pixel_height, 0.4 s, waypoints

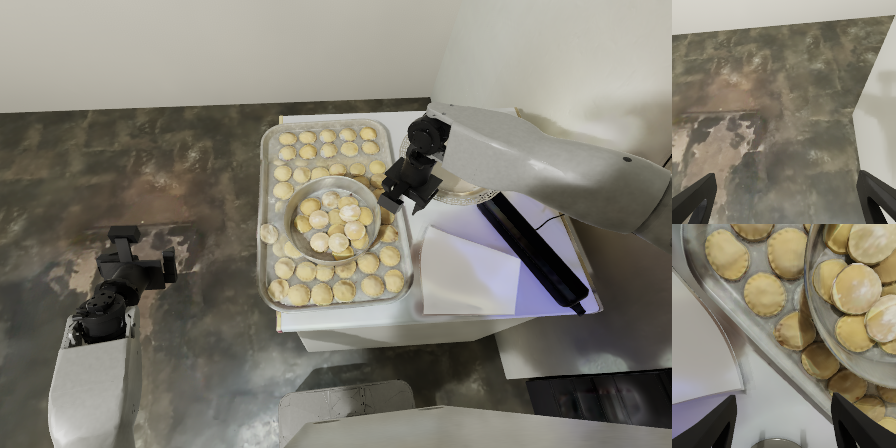R 161 649 385, -6 99 -14, -78 4 63, 58. L -393 669 270, -15 60 79, 99 13 9, 89. Base. Head -6 63. Camera 814, 1 89 46, 100 -1 0

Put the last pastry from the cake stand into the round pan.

R416201168500499500501 L150253145500500500500 B500500500 E500500
